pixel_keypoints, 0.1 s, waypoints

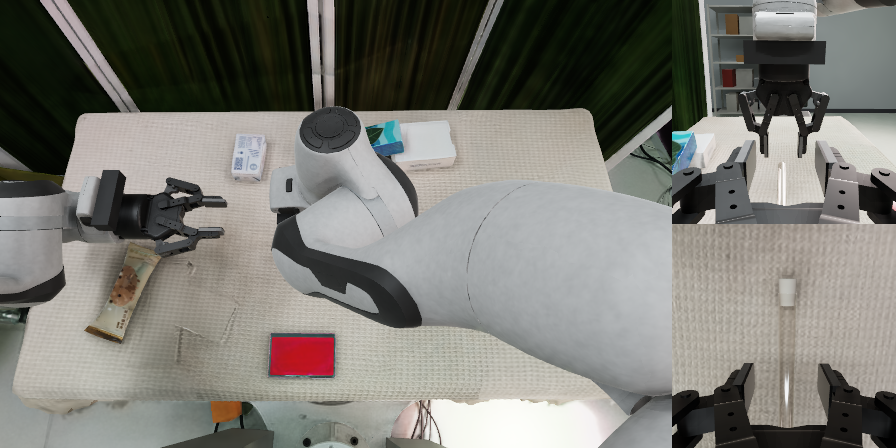R -9 13 797, 0 36 93, 0 -93 36, 45. L -200 -11 731, 100 0 0, 0 93 -37, 42. Camera 859, 1 -37 -93

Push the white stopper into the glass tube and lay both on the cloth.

done
